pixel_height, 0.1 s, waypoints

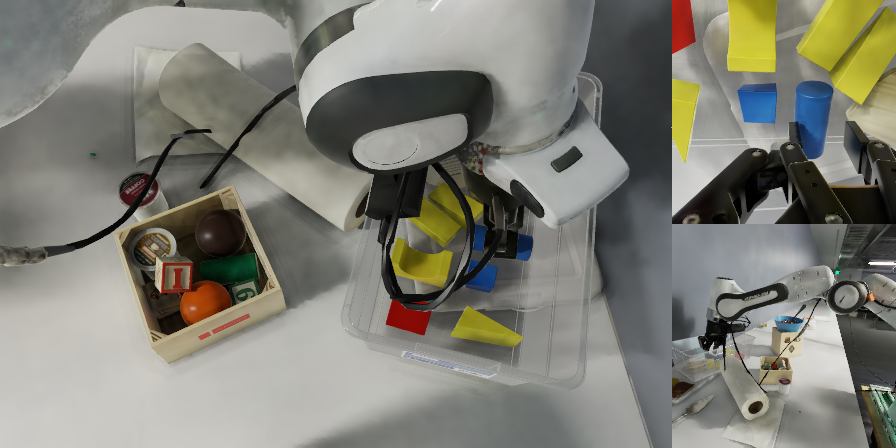R 173 512 261, 25 97 1, 21 -7 98, 37. Camera 570, 0 89 46, 100 0 0

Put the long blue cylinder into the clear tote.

R518202111501500499499
